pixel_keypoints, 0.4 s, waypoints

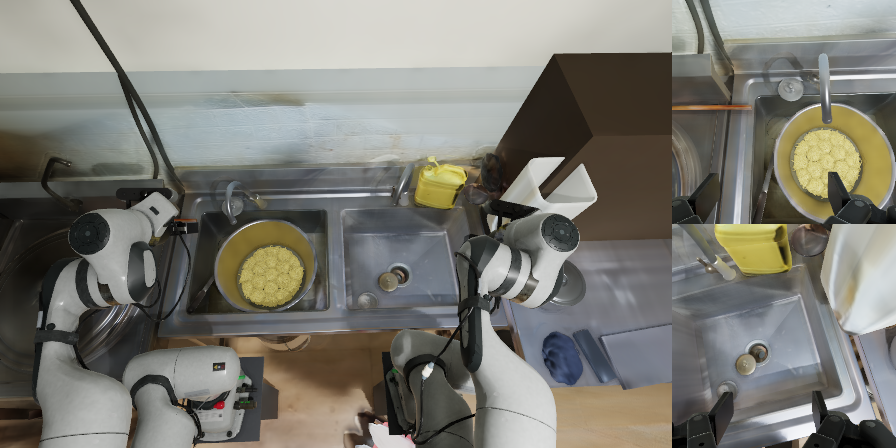R 398 64 980, 1 13 99, 98 21 -4, 69. L -421 9 950, -3 -3 100, 100 -1 3, 89. Camera 1236, 1 -47 -88

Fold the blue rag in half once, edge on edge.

R687563511652560511681577506
